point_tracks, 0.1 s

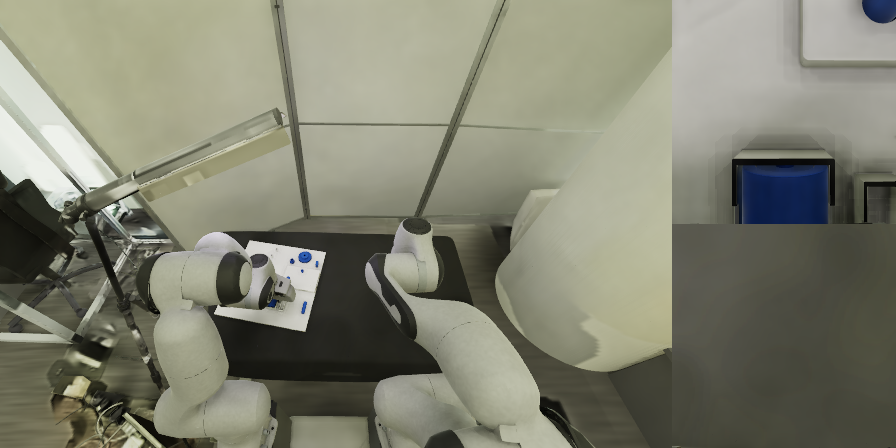R 198 186 910, 0 65 76, 100 -4 3, 78. L -259 307 1167, 1 65 76, 98 13 -13, 45. Camera 1116, 0 -66 -75
0: (404.9, 261.5, 0.819)
1: (382.9, 282.7, 0.909)
2: (413.3, 281.4, 0.912)
10: (267.1, 284.4, 1.077)
11: (280.3, 300.2, 1.163)
12: (265.1, 297.5, 1.172)

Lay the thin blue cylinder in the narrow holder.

10: (266.5, 283.5, 1.067)
11: (280.1, 299.5, 1.154)
12: (264.3, 296.8, 1.162)
